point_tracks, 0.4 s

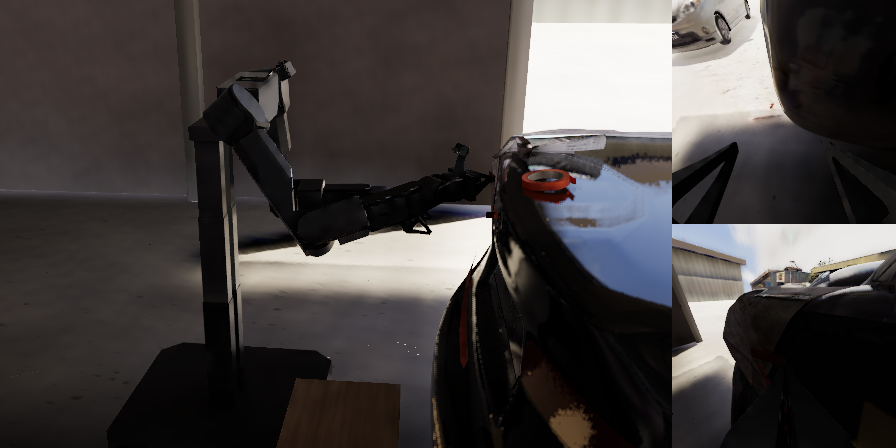R 389 -114 1969, 87 -17 46, 49 29 -82, 1. L 293 0 2453, 86 49 16, -10 46 -88, 99. Base. Camera 1590, 0 -94 -34
0: (449.9, 186.6, 1.914)
1: (484.8, 178.5, 1.978)
2: (490.0, 180.5, 1.961)
10: (396.1, 205.4, 2.435)
11: (427.8, 232.6, 2.401)
12: (427.7, 215.6, 2.506)
base: (0.000, 0.000, 0.000)

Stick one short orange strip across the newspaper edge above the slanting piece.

0: (450.9, 186.1, 1.912)
1: (486.0, 178.1, 1.976)
2: (491.1, 180.0, 1.959)
base: (0.000, 0.000, -0.001)
